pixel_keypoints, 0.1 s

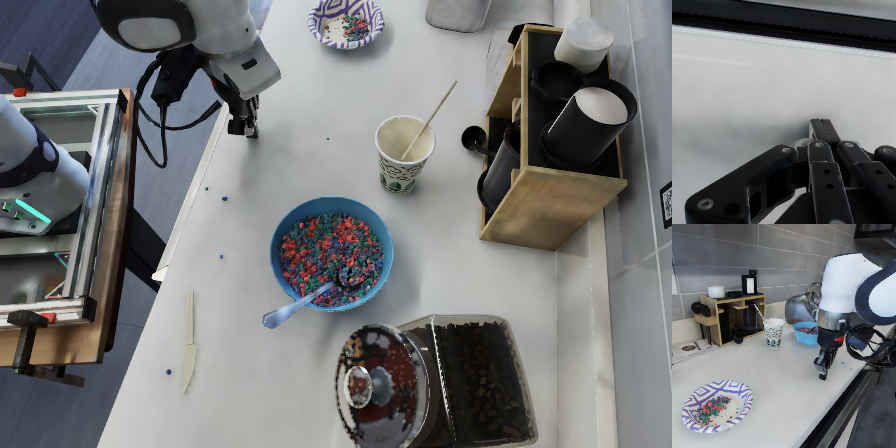R -148 -163 797, 2 44 90, 11 -89 44, 3. Camera 651, -1 -45 -90

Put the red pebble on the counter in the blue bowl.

R403285472416368477419355474
